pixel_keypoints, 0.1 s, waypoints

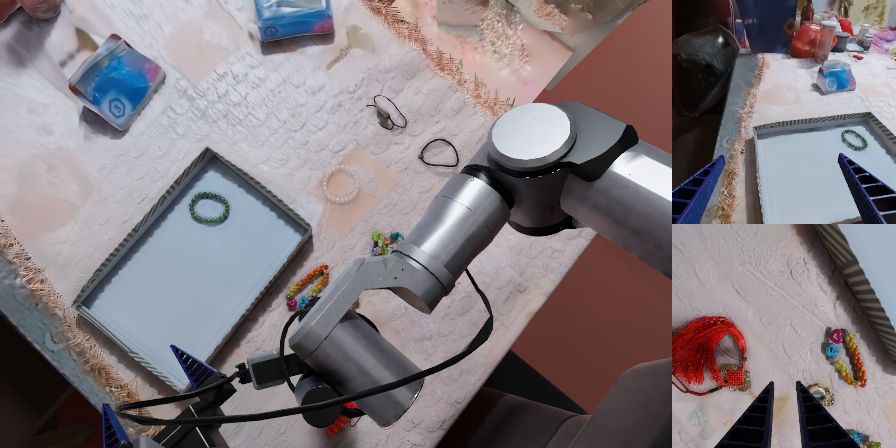R -23 170 771, -20 19 96, -29 -95 13, 22. L -236 190 637, -62 -65 44, 75 -65 10, 103. Camera 861, 0 -22 -97

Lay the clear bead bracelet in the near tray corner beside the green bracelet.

R502662503491684502480637503 L356855501347683501267785501
